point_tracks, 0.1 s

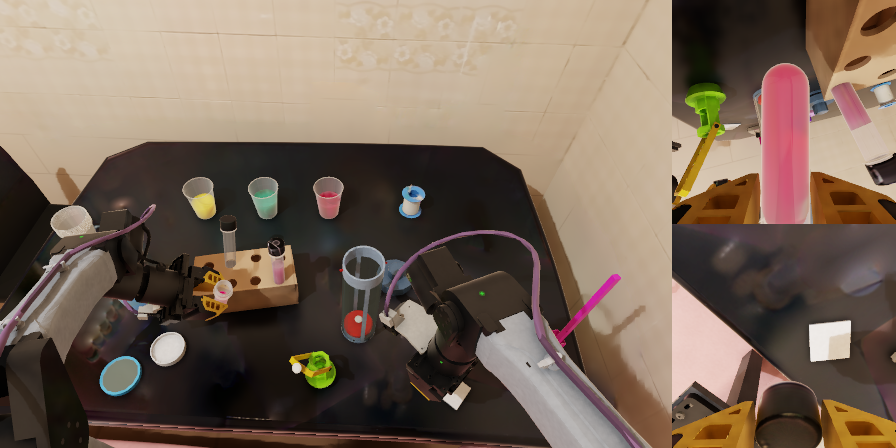R 149 226 644, -2 58 82, 72 -56 42, 30. L -197 126 727, 74 27 62, -4 -90 44, 22. Camera 788, 0 -64 -77
0: (454.7, 346.0, 0.546)
1: (424.7, 385.2, 0.634)
2: (445.0, 362.0, 0.654)
10: (149.8, 284.9, 0.653)
11: (221.7, 286.0, 0.736)
12: (219.7, 309.7, 0.718)

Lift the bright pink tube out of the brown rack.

0: (445.0, 349.2, 0.527)
1: (421.3, 380.5, 0.622)
2: (427.0, 368.6, 0.631)
10: (150.7, 288.6, 0.646)
11: (220.7, 298.0, 0.728)
12: (219.1, 309.7, 0.720)
